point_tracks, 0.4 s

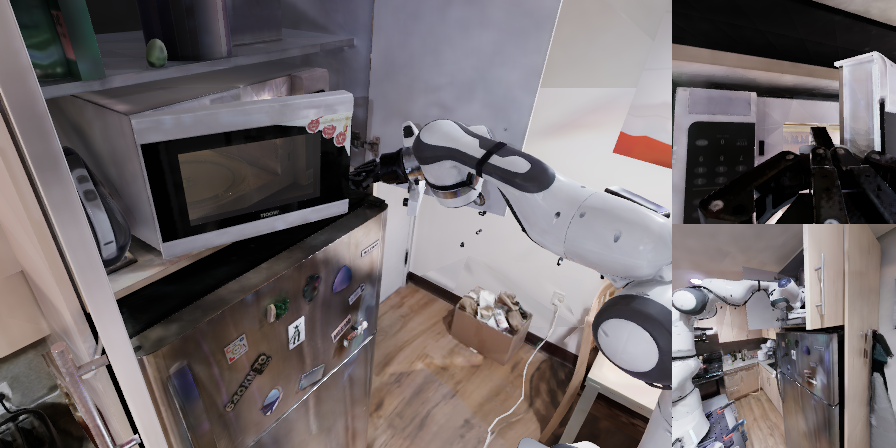R 12 -102 1000, -87 18 45, -31 51 -80, 0. Camera 512, 0 -85 -52
0: (387.9, 169.0, 0.946)
1: (342.2, 179.3, 1.008)
2: (339.7, 182.9, 0.992)

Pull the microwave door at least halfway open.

0: (417.4, 205.2, 0.829)
1: (366.5, 213.6, 0.902)
2: (363.1, 218.0, 0.886)
